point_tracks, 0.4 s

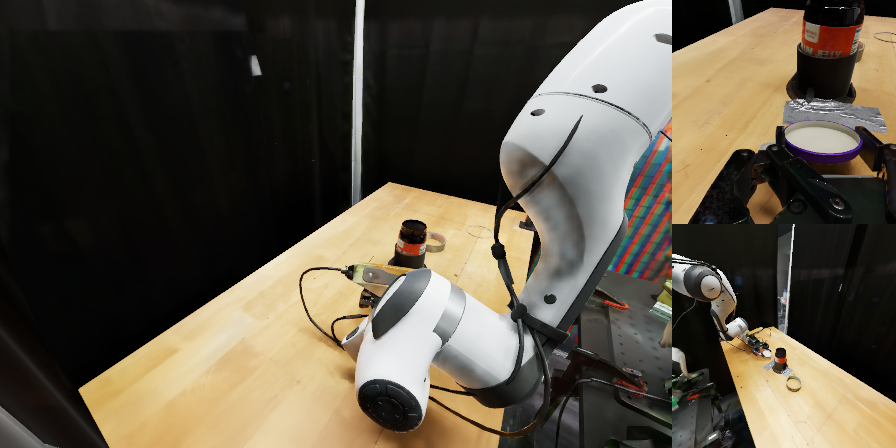R 135 150 620, 22 -13 97, 97 12 -21, 66. Camera 470, 0 -87 -49
0: (394.6, 313.5, 0.504)
1: (376.4, 286.6, 0.629)
2: (414.9, 293.2, 0.611)

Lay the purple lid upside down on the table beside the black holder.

0: (388.2, 316.0, 0.512)
1: (381.2, 291.2, 0.633)
2: (401.4, 294.7, 0.623)
